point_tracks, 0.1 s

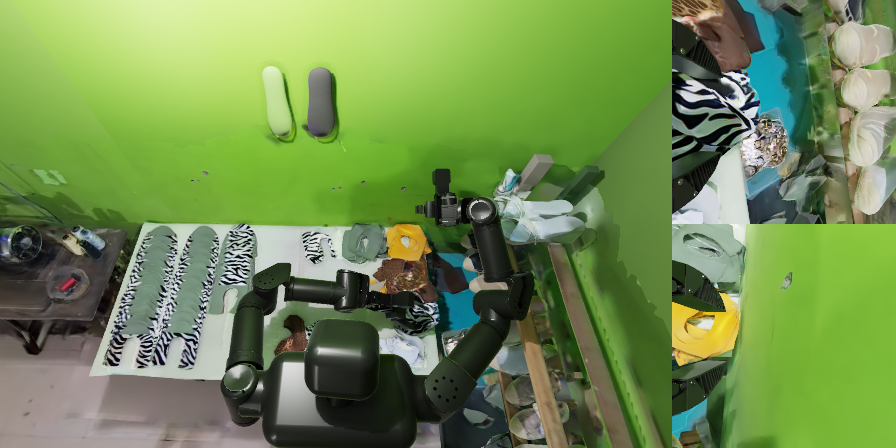R 324 -54 1265, -4 -5 100, 100 -4 4, 52. L 304 328 1281, 82 34 46, -13 89 -43, 74. Camera 1328, 1 -52 -85
0: (438.1, 209.1, 1.146)
1: (417.1, 209.2, 1.264)
2: (437.0, 208.3, 1.267)
10: (395.5, 307.1, 1.226)
11: (420.0, 328.2, 1.261)
12: (420.7, 302.1, 1.302)

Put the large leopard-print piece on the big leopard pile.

0: (438.1, 209.1, 1.146)
1: (416.9, 209.2, 1.264)
2: (437.2, 208.3, 1.267)
10: (392.7, 306.6, 1.210)
11: (417.5, 328.4, 1.244)
12: (418.1, 300.8, 1.287)
